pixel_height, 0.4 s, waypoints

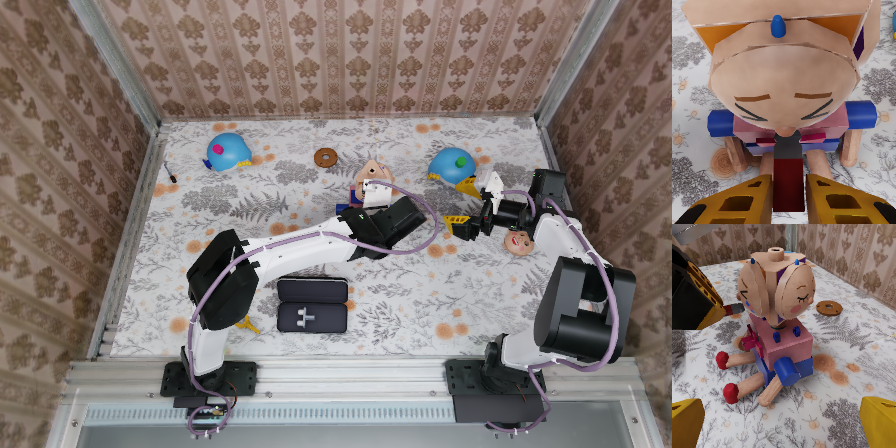R 236 774 484, -87 27 42, 43 -1 90, 81. L 56 810 476, 1 69 73, 100 5 -6, 15. Camera 958, -2 87 49, 100 3 0

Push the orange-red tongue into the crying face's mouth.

R454204184499500499499 L370213151500500498485
